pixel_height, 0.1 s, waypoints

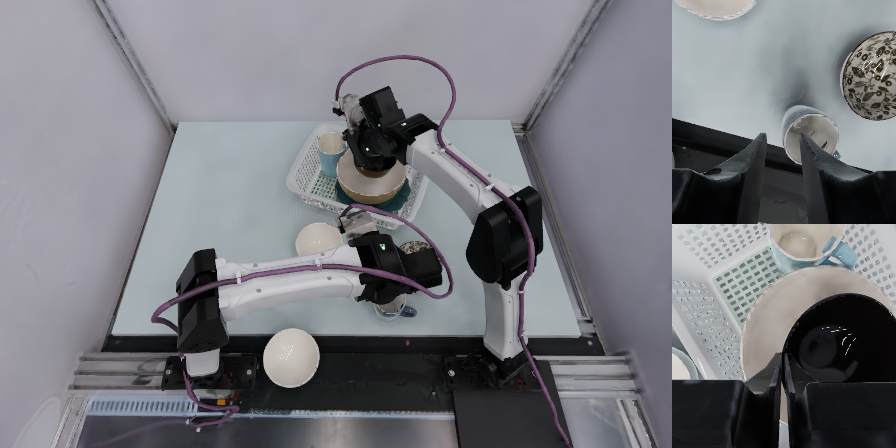R 40 674 577, -42 73 54, 76 -5 65, 3. L 53 693 277, -9 82 57, 94 -12 32, 29. Camera 856, -2 86 51, 100 2 0

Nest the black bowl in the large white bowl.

R359163174498501498497 L372286153500498504501
